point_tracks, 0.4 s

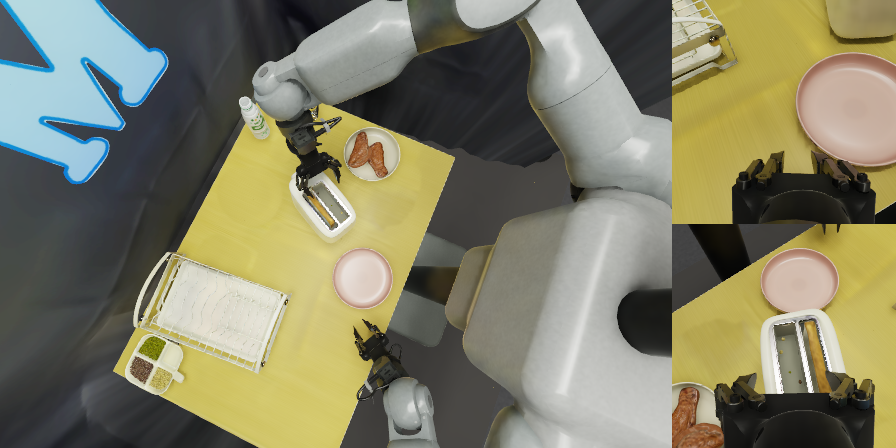R -30 -99 746, 26 48 84, -85 52 -3, 85. L 75 321 834, -32 -26 91, 78 -61 10, 35. Camera 953, 0 -15 -99
0: (311.3, 160.5, 0.646)
1: (341.2, 179.9, 0.748)
2: (309.8, 198.7, 0.745)
10: (377.0, 351.1, 0.725)
11: (366.1, 319.0, 0.837)
12: (352.7, 330.3, 0.831)

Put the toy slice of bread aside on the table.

0: (306.6, 164.7, 0.644)
1: (337.7, 183.1, 0.746)
2: (306.7, 203.5, 0.740)
10: (377.0, 351.1, 0.725)
11: (366.2, 318.9, 0.837)
12: (352.6, 330.4, 0.831)
